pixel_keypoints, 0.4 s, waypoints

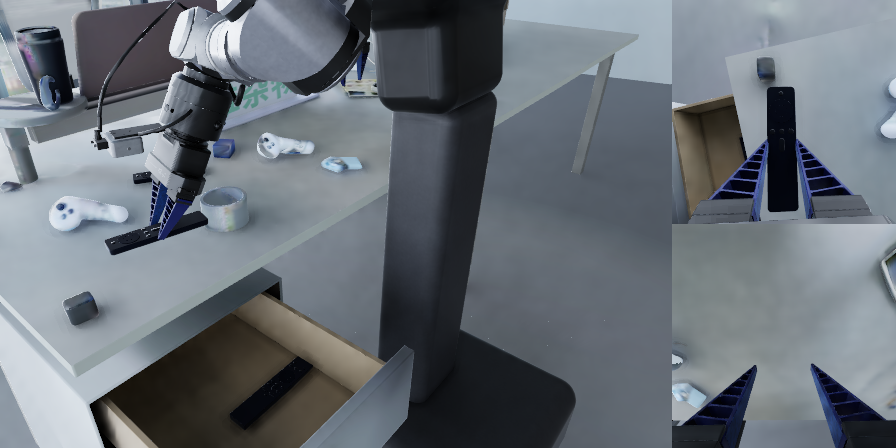R 41 -389 1396, 0 86 52, 61 -41 68, 71. L -272 6 790, -41 89 19, -59 -42 69, 36. Camera 754, 0 -86 -51

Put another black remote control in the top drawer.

R516216500504292498526278502 L399439437365550420371559451
